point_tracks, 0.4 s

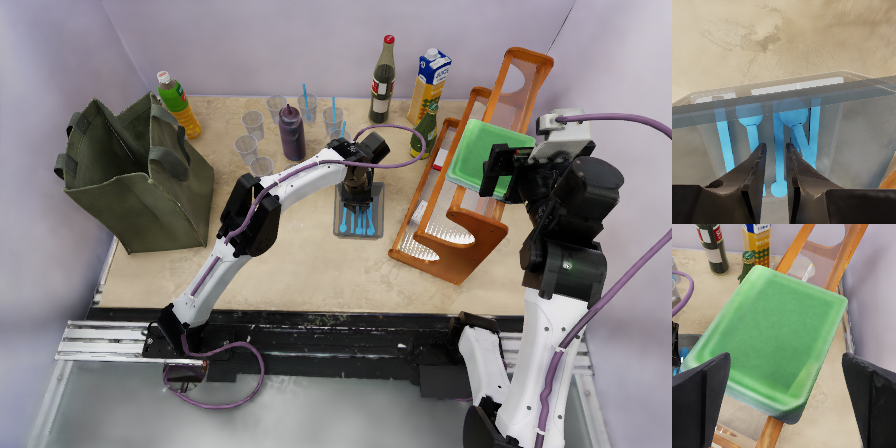R 311 -105 643, 5 -75 66, 100 -2 -10, 90. L 63 -44 1004, 15 24 96, 99 1 -15, 15. Camera 890, 0 -46 -89
0: (537.1, 213.8, 0.564)
1: (482.8, 164.3, 0.648)
2: (549.1, 162.1, 0.638)
10: (354.7, 193.8, 0.889)
11: (365.7, 207.8, 1.001)
12: (352.7, 207.8, 1.007)

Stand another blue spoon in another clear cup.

0: (537.1, 213.9, 0.564)
1: (482.8, 164.3, 0.648)
2: (549.1, 162.1, 0.638)
10: (354.7, 193.9, 0.889)
11: (363.1, 207.8, 1.002)
12: (355.2, 207.8, 1.006)
